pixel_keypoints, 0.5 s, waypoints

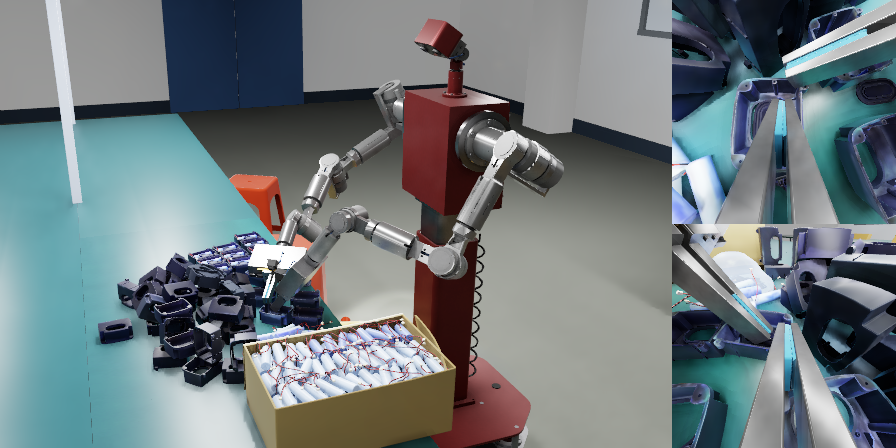R -176 187 1807, -18 68 -71, -98 -7 19, 0. L -149 205 1783, -53 70 47, 36 -32 88, 0. Camera 840, 0 -94 -34

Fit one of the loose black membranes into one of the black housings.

R443558500435609500428608500 L467574502444619502441624502
